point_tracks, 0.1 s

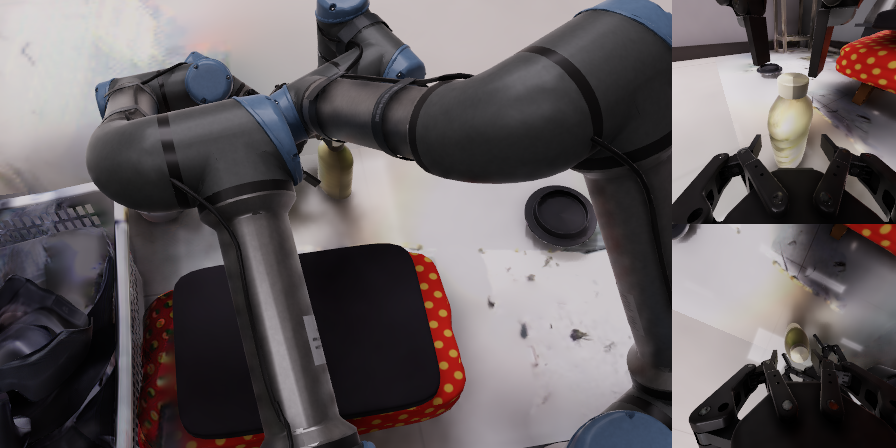R 10 -161 1309, 1 51 86, -81 50 -29, 54. L -13 -110 1399, 81 53 23, -39 80 -46, 88. Camera 1213, 0 -51 -86
0: (341.4, 87.6, 1.206)
1: (358.4, 123.4, 1.320)
2: (324.2, 143.0, 1.299)
10: (276.4, 130.2, 1.371)
11: (317.9, 188.0, 1.374)
12: (340.2, 144.7, 1.424)

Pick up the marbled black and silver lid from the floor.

0: (345.7, 81.6, 1.195)
1: (362.6, 118.0, 1.309)
2: (327.8, 137.9, 1.287)
10: (269.7, 125.8, 1.368)
11: (311.3, 183.7, 1.370)
12: (333.9, 140.6, 1.421)
